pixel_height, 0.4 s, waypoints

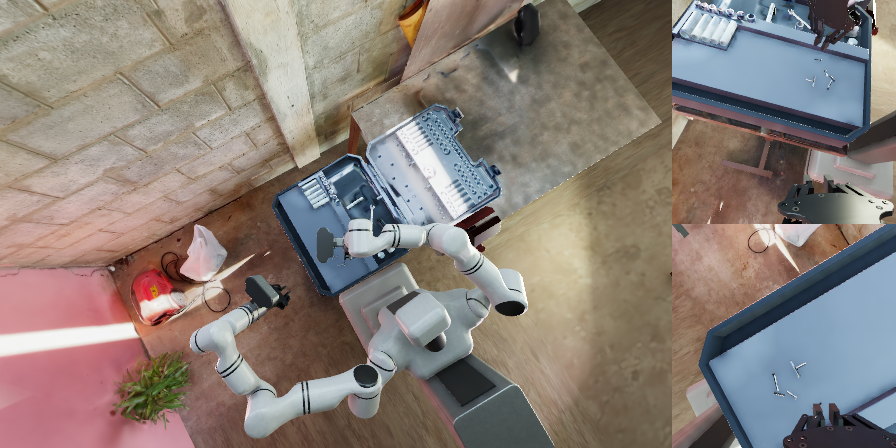R 36 984 37, -6 100 -7, -1 7 100, 13. L -171 958 -109, 35 91 21, 70 -10 -71, 19. Camera 1086, 0 99 12, 100 0 0

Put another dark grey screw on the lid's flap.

R342266087508471494501 L285291128500500500501
